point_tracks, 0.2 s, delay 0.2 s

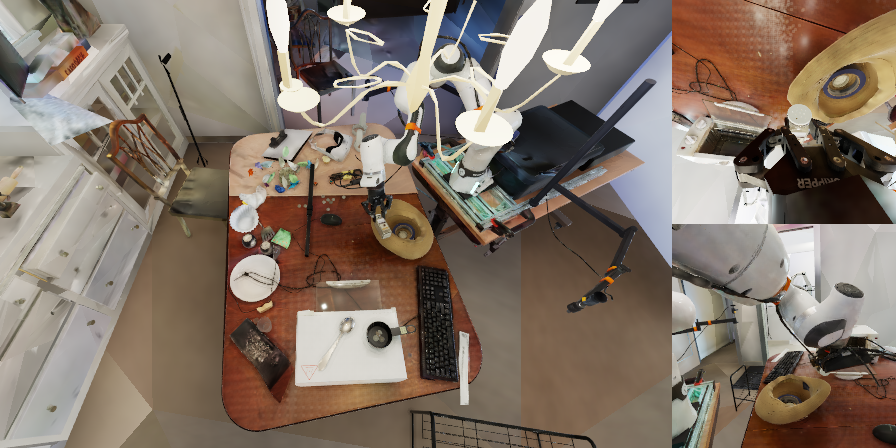R 186 -24 1215, 15 90 40, 93 -27 24, 39. Camera 1195, 0 -55 -84
0: (376.2, 192.2, 1.167)
1: (372.7, 220.2, 1.208)
2: (384.9, 216.6, 1.223)

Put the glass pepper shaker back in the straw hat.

0: (388.8, 188.3, 1.167)
1: (391.3, 214.3, 1.219)
2: (394.6, 212.3, 1.227)
